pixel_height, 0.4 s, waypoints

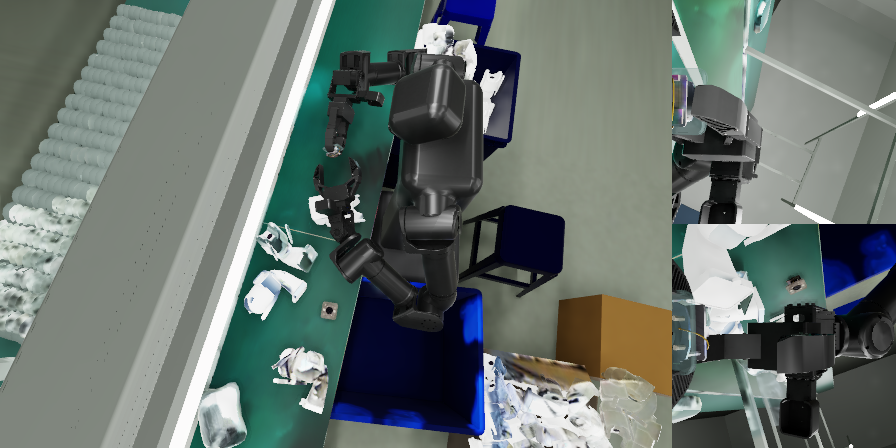R -8 957 535, -21 28 -94, -40 -90 -18, 44. L -3 942 504, -10 -15 98, 91 -42 3, 94. Camera 1602, 0 96 30, 100 0 0

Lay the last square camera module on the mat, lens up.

R334150645500500500456 L335158666499499501500
